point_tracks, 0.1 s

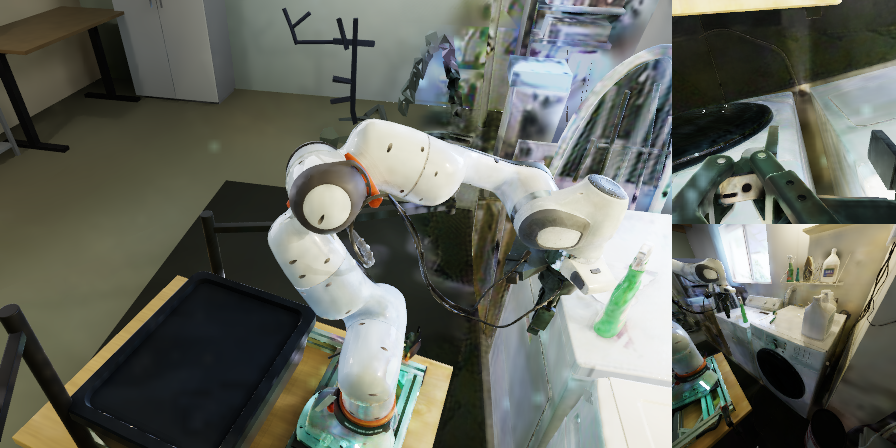R 421 203 1005, -10 77 63, 48 -51 71, 64. Camera 948, 0 -80 -59
0: (557.8, 280.5, 0.930)
1: (531.7, 333.7, 0.975)
2: (538.9, 307.4, 1.035)

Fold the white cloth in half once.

0: (555.4, 266.3, 0.960)
1: (533.1, 317.2, 1.013)
2: (543.4, 291.6, 1.066)
